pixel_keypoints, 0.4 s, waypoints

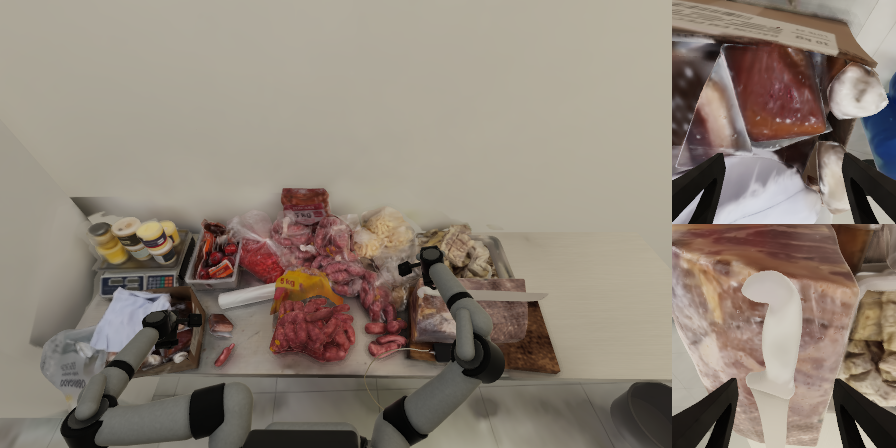R 344 198 1065, 29 66 69, 5 -73 68, 60. L -583 396 1057, -23 68 70, 31 73 -61, 74. Camera 1206, -2 -69 -73

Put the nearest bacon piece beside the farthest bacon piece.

R594554500598600497595567503 L326655516332699511332657515
